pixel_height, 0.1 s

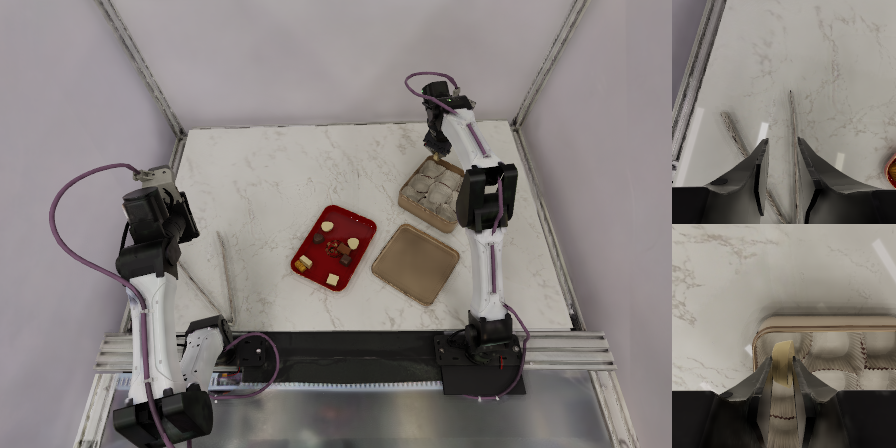R 267 842 728, 33 84 42, 79 0 -62, 16. L -369 711 428, -20 58 79, 97 0 25, 23. Camera 945, -3 86 50, 100 4 0

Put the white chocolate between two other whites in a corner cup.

R440153103499501499485 L185222234500500500501
